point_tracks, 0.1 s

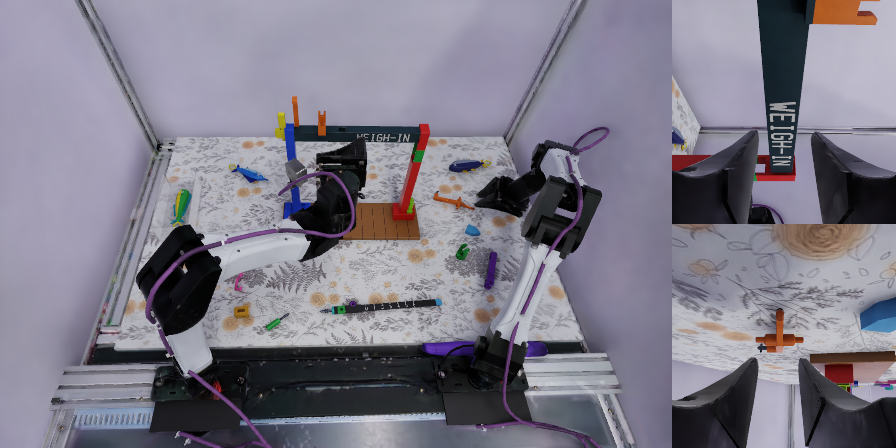R 414 -66 1091, -39 40 83, -32 79 -53, 32. L 45 -158 820, 0 -83 56, 1 -56 -83, 41. Camera 899, 2 -57 -82
0: (514.8, 179.9, 0.992)
1: (482.9, 193.8, 1.105)
2: (480.7, 207.7, 1.077)
10: (359.0, 193.7, 0.753)
11: (358.1, 139.2, 0.795)
12: (356.5, 159.9, 0.845)

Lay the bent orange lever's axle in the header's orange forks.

0: (514.5, 179.9, 0.991)
1: (482.7, 193.8, 1.105)
2: (480.5, 207.7, 1.077)
10: (358.9, 193.7, 0.753)
11: (358.0, 139.2, 0.795)
12: (356.5, 159.9, 0.846)
